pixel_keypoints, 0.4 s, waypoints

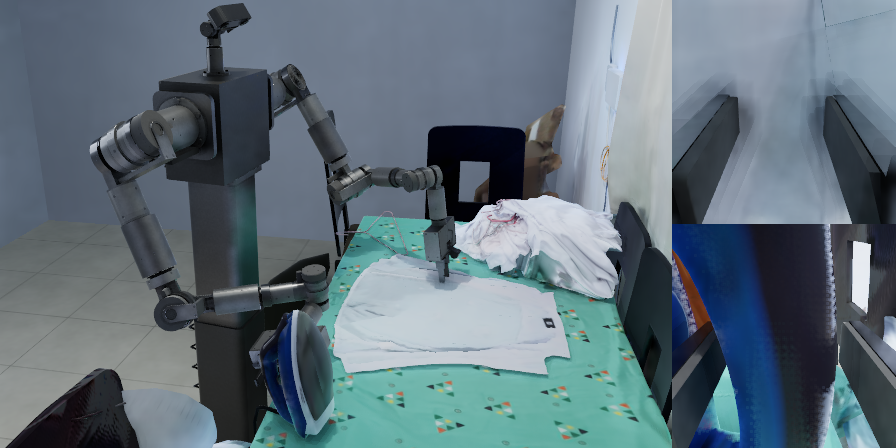R -132 308 1440, -29 40 -87, -92 14 38, 42. L 313 149 2096, 13 95 28, -43 31 -85, 32. Camera 875, 0 -94 -34

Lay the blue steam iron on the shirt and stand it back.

R455682499446730499422732498 L603518500604582498611571502
